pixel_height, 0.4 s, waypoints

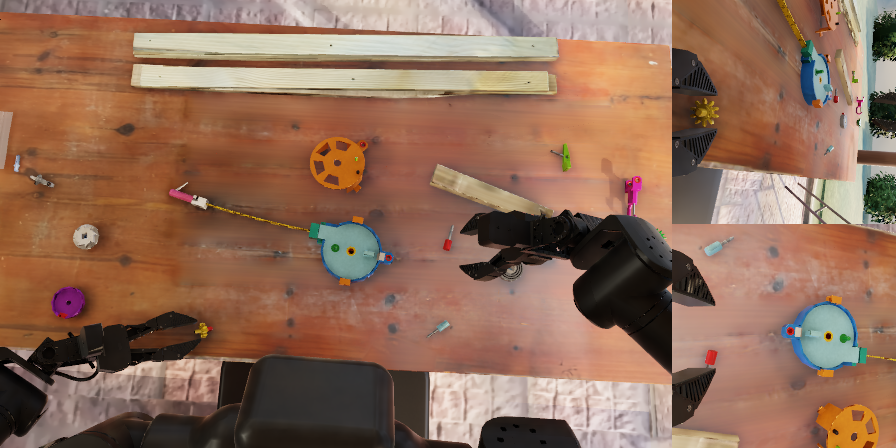R 241 993 181, -42 91 3, 7 0 100, 59. L -281 1094 37, 86 45 23, 25 0 -97, 32. Camera 1122, 0 97 23, 100 0 0

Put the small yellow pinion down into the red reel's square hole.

R468250129500500500501 L193332028500499500468
